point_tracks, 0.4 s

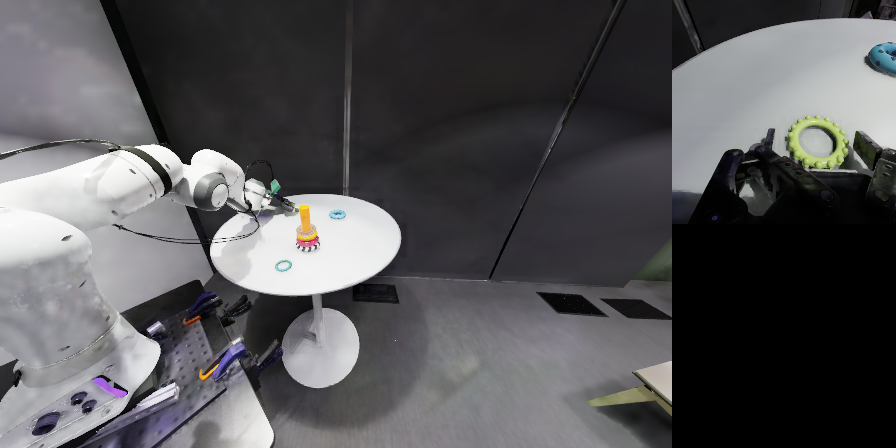R -234 -97 1164, 79 25 55, 41 45 -80, 82. Camera 498, -1 -87 -49
0: (277.6, 201.5, 1.098)
1: (294.8, 204.7, 1.205)
2: (299.0, 211.2, 1.123)

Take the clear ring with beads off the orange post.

0: (270.0, 197.6, 1.032)
1: (290.9, 202.3, 1.111)
2: (291.7, 207.0, 1.074)
